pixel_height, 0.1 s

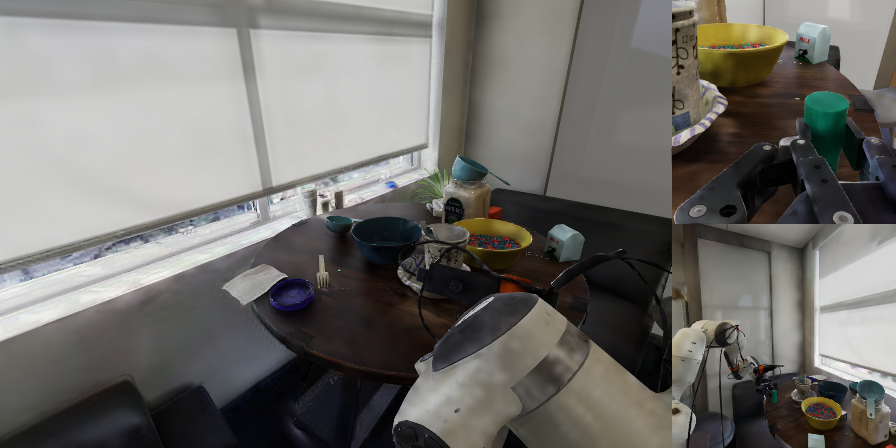R 266 346 432, 61 19 77, 79 -4 -61, 29. Camera 401, -2 39 92, 100 6 0

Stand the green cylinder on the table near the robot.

R509315039501497504471
